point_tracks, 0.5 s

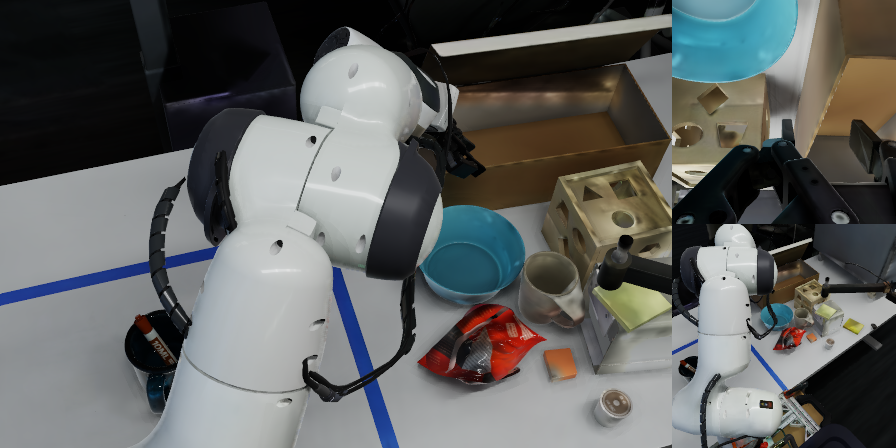R 214 -104 1318, 64 36 68, -22 -76 61, 46. Camera 1129, 0 -62 -79
0: (428.3, 125.0, 1.237)
1: (478.4, 173.4, 1.298)
2: (464.8, 143.5, 1.338)

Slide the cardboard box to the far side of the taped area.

0: (429.2, 122.9, 1.234)
1: (477.4, 173.1, 1.296)
2: (464.8, 142.9, 1.336)
